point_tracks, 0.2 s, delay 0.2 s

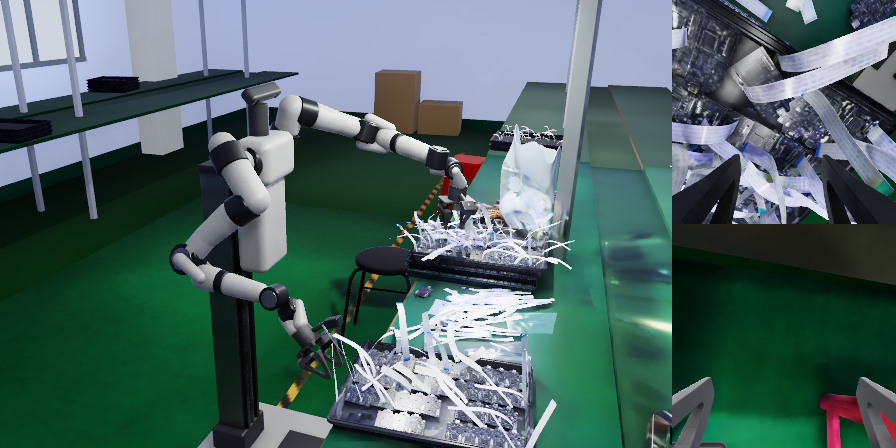R -8 377 1586, 65 74 -13, -32 11 -94, 89. L 371 6 1923, -5 94 35, -98 3 -21, 50. Base. Camera 846, 0 -94 -34
0: (303.1, 333.5, 1.602)
1: (339.5, 362.0, 1.638)
2: (325.8, 376.3, 1.535)
10: (457.9, 189.5, 1.881)
11: (442.9, 226.1, 1.916)
12: (463.7, 225.5, 1.931)
base: (0.000, 0.000, 0.000)

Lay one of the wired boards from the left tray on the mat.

0: (303.1, 333.5, 1.602)
1: (339.5, 362.1, 1.638)
2: (325.8, 376.3, 1.535)
10: (459.6, 202.3, 1.886)
11: (448.1, 240.5, 1.909)
12: (463.8, 236.4, 1.946)
